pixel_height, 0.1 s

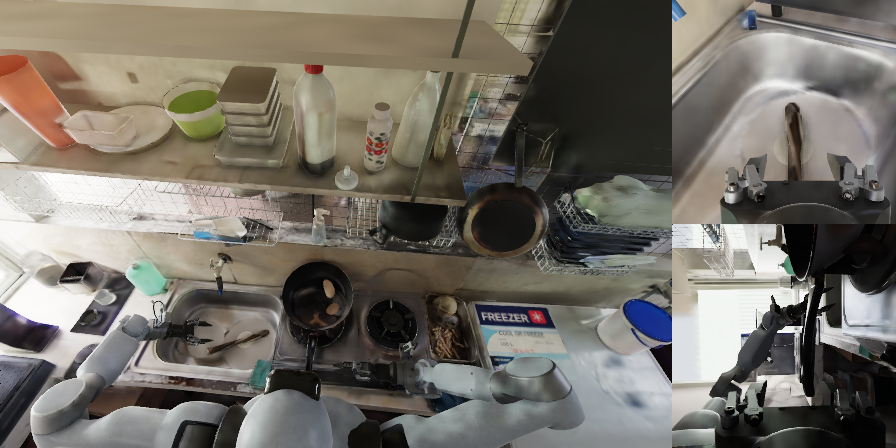R 25 991 284, -99 9 9, 9 100 -1, 57. L -506 1205 481, 64 73 24, 34 1 -94, 66. Camera 1383, 2 73 68, 100 -2 0

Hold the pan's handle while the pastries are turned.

done
